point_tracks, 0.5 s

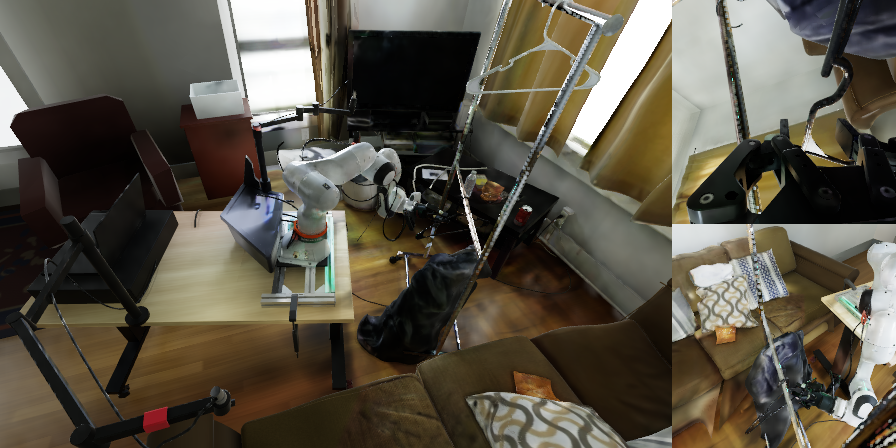R 537 -30 1565, 71 28 -65, 42 58 70, 45. Camera 1342, 0 -74 -67
0: (424.3, 211.7, 1.643)
1: (444.9, 213.8, 1.542)
2: (447.2, 221.8, 1.588)

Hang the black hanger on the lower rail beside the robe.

0: (422.5, 210.4, 1.651)
1: (442.8, 212.5, 1.549)
2: (445.2, 220.5, 1.595)
